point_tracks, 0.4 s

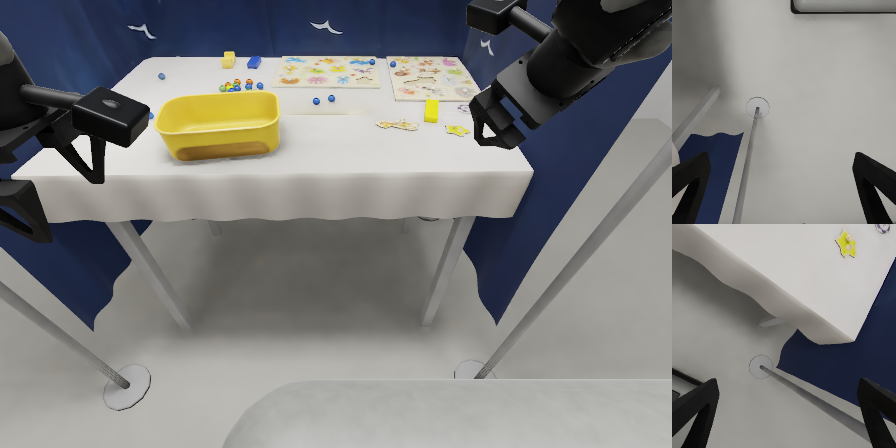R 216 -133 412, 2 17 98, 80 -59 9, 89. L -270 -23 335, 0 73 68, -1 68 -73, 90. Base. Camera 390, 0 -70 -72
0: (577.5, 50.4, 0.294)
1: (476.8, 141.9, 0.407)
2: (542.9, 92.2, 0.417)
10: (-18.5, 78.7, 0.253)
11: (31.2, 240.0, 0.295)
12: (97.2, 170.5, 0.375)
base: (0.000, 0.000, 0.000)

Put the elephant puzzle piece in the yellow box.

10: (-52.4, 63.6, 0.238)
11: (8.2, 234.9, 0.282)
12: (79.4, 162.6, 0.361)
base: (0.000, 0.000, 0.001)
